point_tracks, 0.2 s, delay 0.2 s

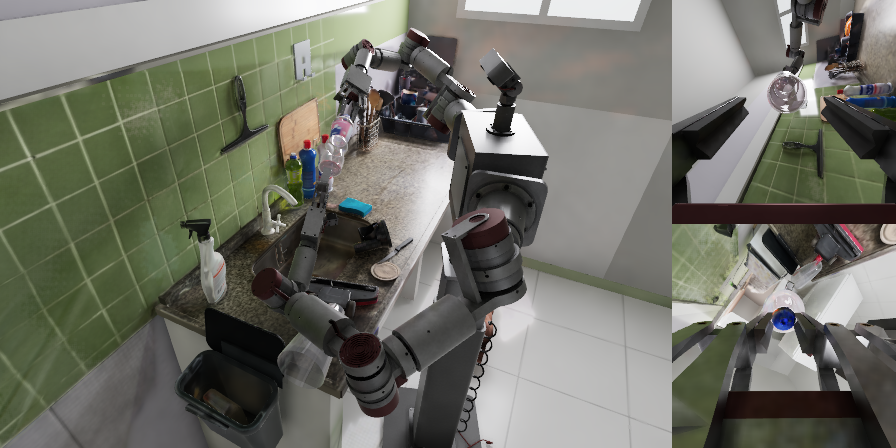R 30 -313 1226, -21 80 -56, 84 44 31, 26. L -24 -113 1089, 20 -81 56, -9 55 83, 82. Camera 1040, 0 -83 -56
0: (354.0, 90.7, 1.293)
1: (339.6, 112.3, 1.219)
2: (353.0, 120.5, 1.233)
10: (316.4, 217.4, 1.022)
11: (325.5, 192.6, 1.131)
12: (328.2, 167.3, 1.047)

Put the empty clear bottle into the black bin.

0: (353.7, 90.6, 1.293)
1: (343.3, 114.4, 1.223)
2: (349.0, 118.0, 1.229)
10: (316.8, 215.8, 1.026)
11: (326.2, 191.1, 1.135)
12: (329.3, 166.0, 1.050)
